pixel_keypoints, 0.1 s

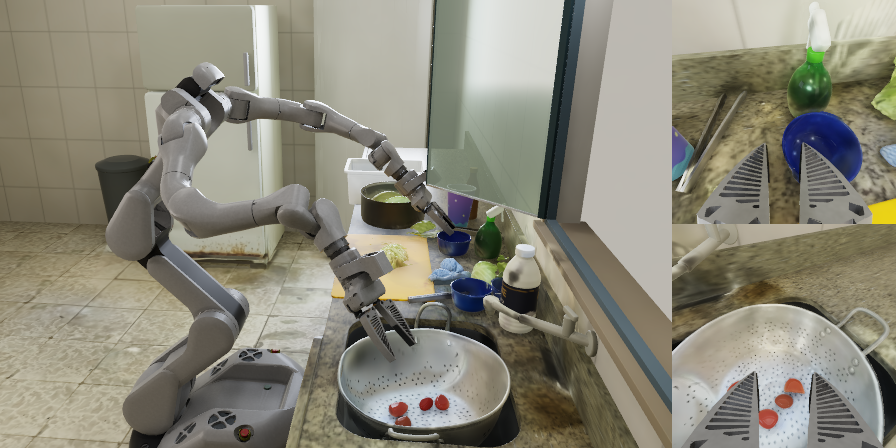R 139 268 1285, 53 84 -14, -61 27 -74, 69. L 385 14 1996, 68 73 7, -27 33 -90, 43. Camera 920, 0 -94 -34

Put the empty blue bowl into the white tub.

R534613500575670502551698498 L592471500614515498616505502
